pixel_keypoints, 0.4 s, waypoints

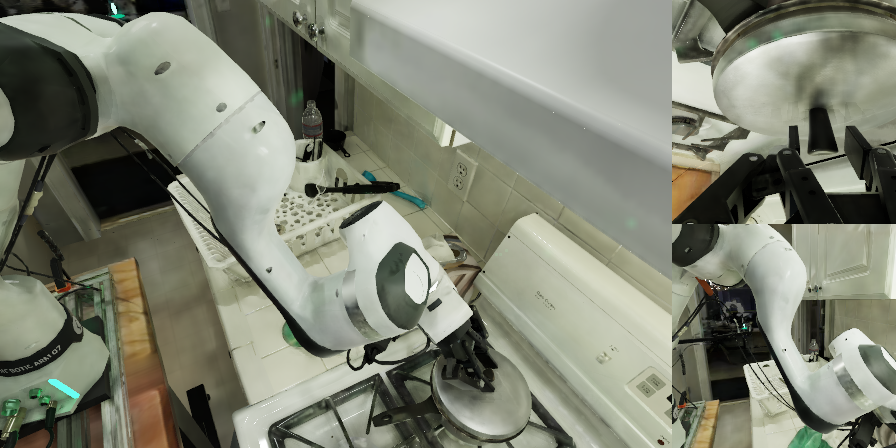R 240 239 601, 61 74 29, 42 -61 67, 35. Camera 712, 0 -72 -69

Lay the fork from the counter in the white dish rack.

R594606473630709477638662481
